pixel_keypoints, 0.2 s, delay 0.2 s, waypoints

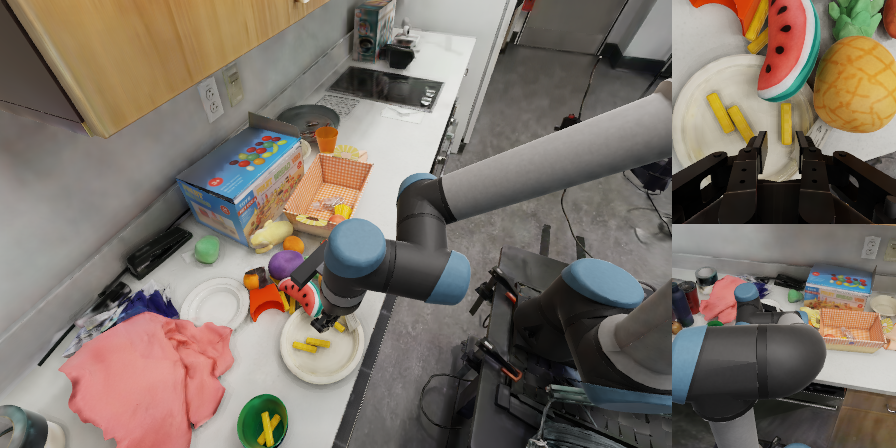R -2 185 646, -9 55 83, 64 -61 47, 26. Camera 685, 0 -67 -74

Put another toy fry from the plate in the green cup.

R508601512494646509509619513
